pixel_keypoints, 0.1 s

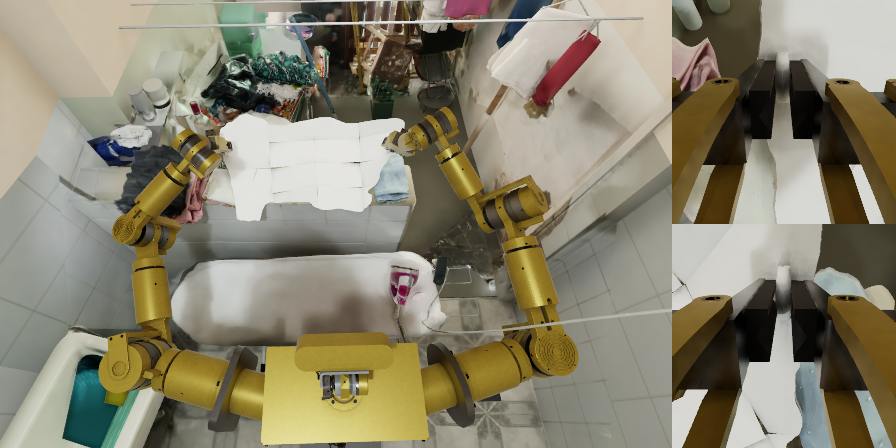R 191 -267 1286, -4 -14 99, 90 43 10, 9. L -384 -257 1267, -3 -14 99, 98 -18 1, 9. Camera 1458, 0 -48 -87

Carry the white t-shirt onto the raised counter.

R561385504551387504557391504 L380387504393390504388391504
